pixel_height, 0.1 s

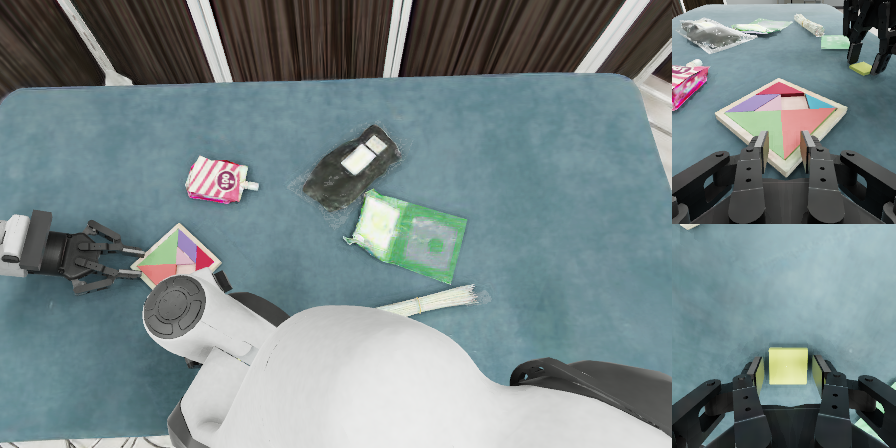R -171 813 104, 0 100 0, 88 0 48, 44. L -371 806 250, 90 45 0, 0 0 -100, 29. Camera 833, 0 93 37, 100 0 0

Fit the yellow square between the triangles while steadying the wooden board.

R238347022500501499460 L133266018500499501500
